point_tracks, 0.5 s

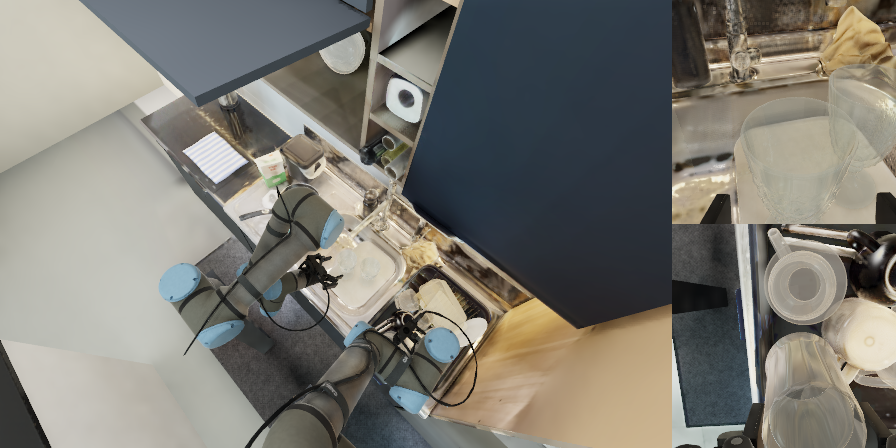R 243 422 996, 0 47 88, 75 -59 31, 57. L 3 173 1298, 77 -17 62, 50 76 -42, 87. Camera 1300, 0 -47 -88
0: (423.7, 355.7, 0.890)
1: (405.9, 368.9, 0.984)
2: (422.5, 351.1, 1.008)
10: (312.6, 274.6, 1.224)
11: (343.5, 277.8, 1.276)
12: (330.2, 256.2, 1.321)

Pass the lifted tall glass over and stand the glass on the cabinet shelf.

0: (426.9, 354.3, 0.861)
1: (412.9, 362.9, 0.961)
2: (421.0, 354.3, 0.972)
10: (306.4, 276.4, 1.201)
11: (338.0, 279.6, 1.253)
12: (324.7, 257.6, 1.299)
